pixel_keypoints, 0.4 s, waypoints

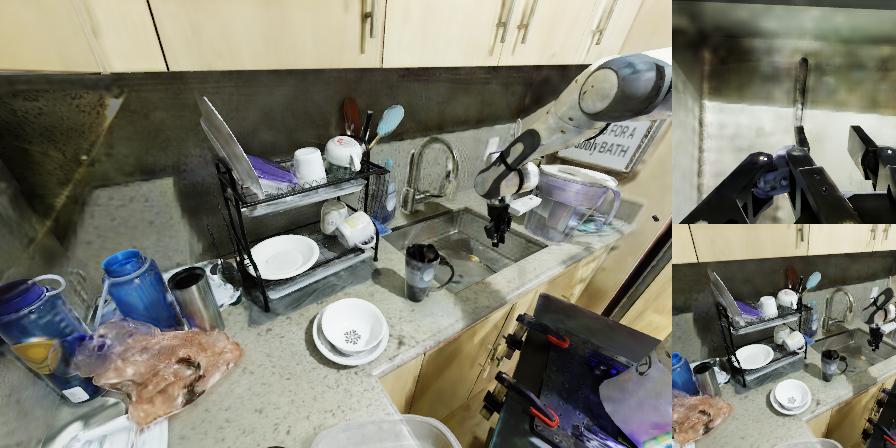R 622 70 984, 21 92 34, -85 34 -41, 33. Camera 725, -1 -86 -51

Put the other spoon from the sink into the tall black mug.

R651505589653542587643548586
